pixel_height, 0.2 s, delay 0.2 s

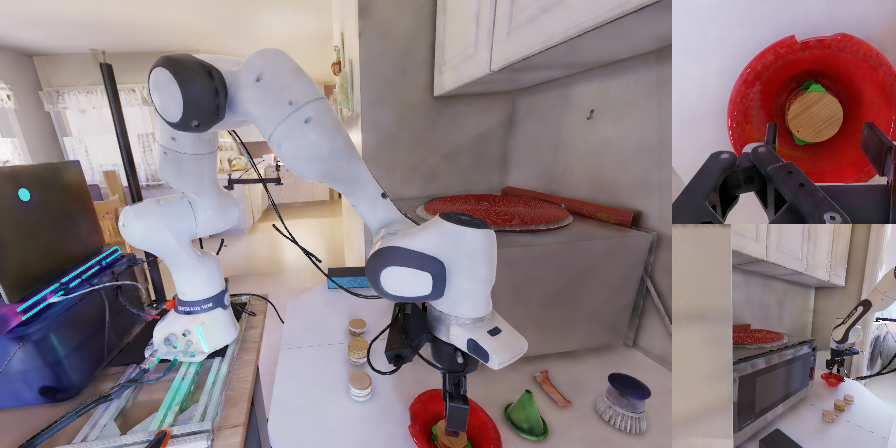R 176 448 356, 1 100 -1, 30 1 96, 64. Camera 523, -1 28 96, 100 5 0

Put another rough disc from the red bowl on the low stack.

R453417064502503501500
